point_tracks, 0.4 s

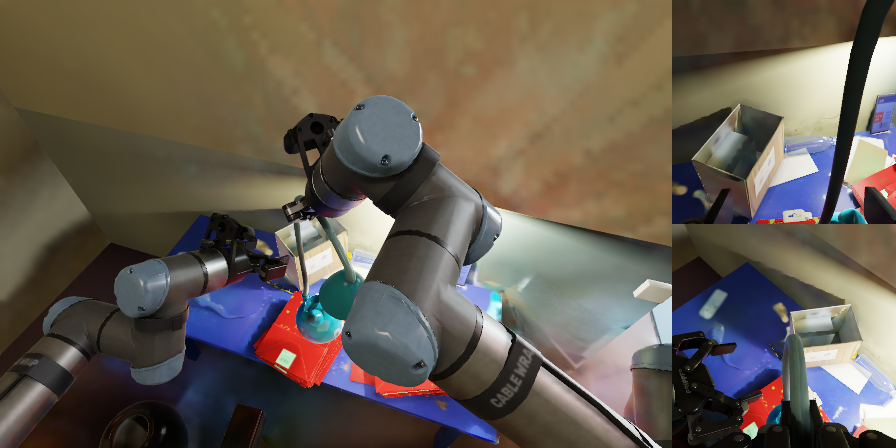R -38 -22 627, -26 20 94, 88 -35 32, 15. L -140 60 782, 46 -11 88, 84 36 -40, 88. Camera 1039, 0 -68 -73
0: (331.1, 191.9, 0.513)
1: (305.2, 214.9, 0.621)
2: (323.1, 208.3, 0.632)
10: (232.6, 262.5, 0.677)
11: (291.5, 261.3, 0.761)
12: (253.3, 241.9, 0.804)

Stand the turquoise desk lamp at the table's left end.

0: (330.9, 191.8, 0.513)
1: (308.9, 213.4, 0.623)
2: (319.2, 209.5, 0.630)
10: (245.6, 273.7, 0.667)
11: (306.4, 270.6, 0.744)
12: (268.5, 249.6, 0.792)
